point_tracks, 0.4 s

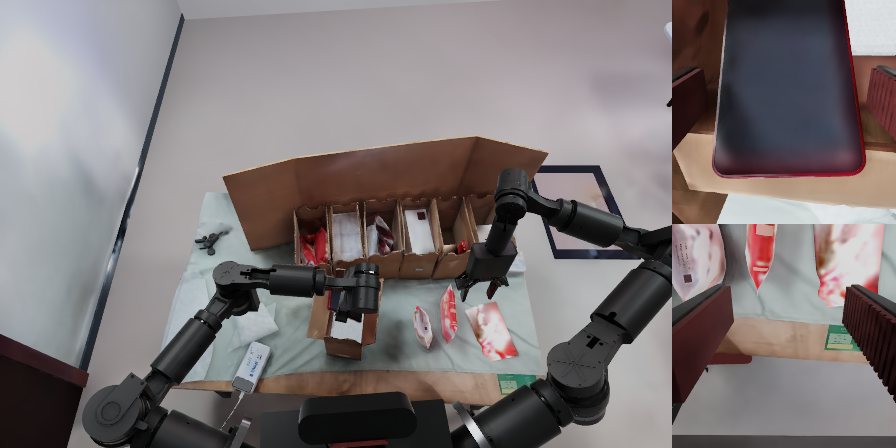R 380 195 1095, 7 63 77, 100 -9 -2, 63. L 15 238 1244, -15 37 92, -19 90 -40, 84. Camera 1300, -3 -55 -84
0: (485.6, 271.8, 1.002)
1: (460.8, 297.0, 1.096)
2: (491.5, 294.4, 1.094)
10: (347.9, 292.9, 1.134)
11: (337.8, 318.0, 1.223)
12: (343.9, 285.2, 1.264)

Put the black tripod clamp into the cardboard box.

0: (485.5, 271.9, 1.002)
1: (460.6, 297.0, 1.096)
2: (491.6, 294.4, 1.094)
10: (348.3, 290.5, 1.105)
11: (337.9, 316.6, 1.194)
12: (344.3, 282.5, 1.235)
